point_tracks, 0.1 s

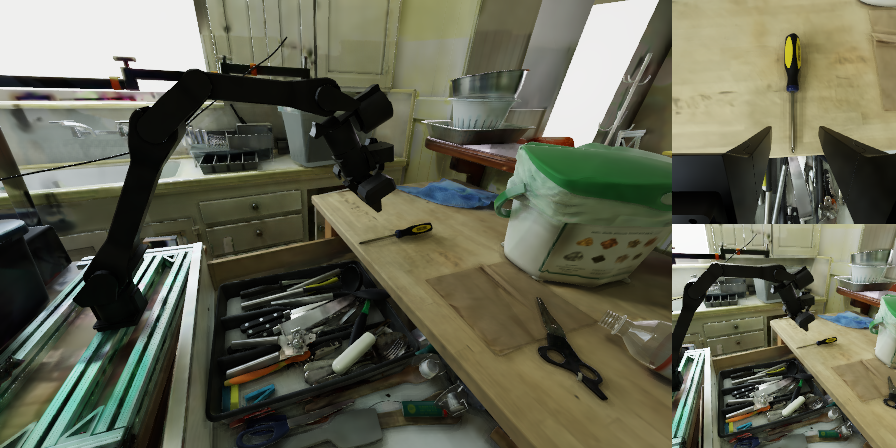R 81 -46 561, 44 70 56, 33 45 -83, 43. Camera 315, 2 -89 -46
0: (350.2, 158.0, 0.494)
1: (366.3, 198.4, 0.587)
2: (379.1, 209.2, 0.534)

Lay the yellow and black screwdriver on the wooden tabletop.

done
